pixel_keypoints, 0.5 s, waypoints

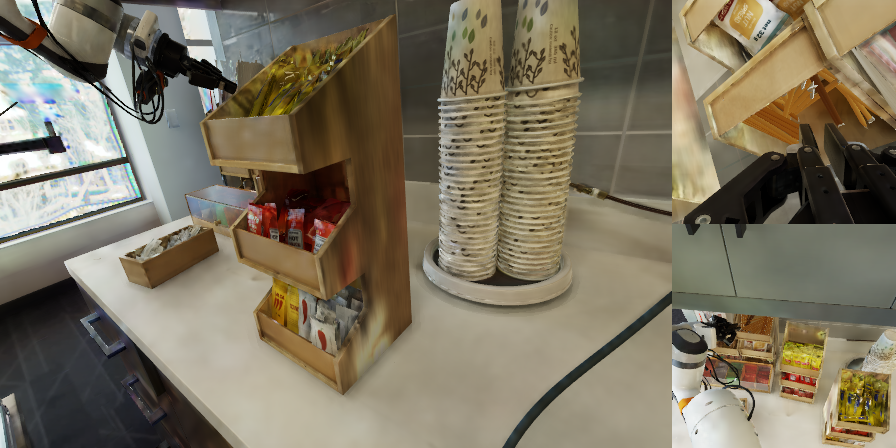R -256 -332 798, 86 33 38, -10 -62 78, 15. Camera 324, -13 -92 -37

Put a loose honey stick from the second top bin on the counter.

R372279531419319531420311536
